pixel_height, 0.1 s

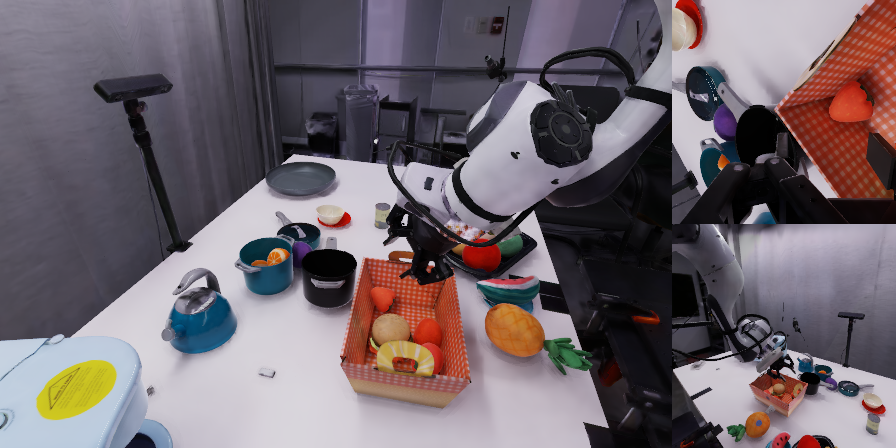R 109 369 506, -31 80 52, 41 60 -69, 60. Camera 525, 0 51 86, 100 0 0

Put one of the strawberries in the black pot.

R395276109497489498499
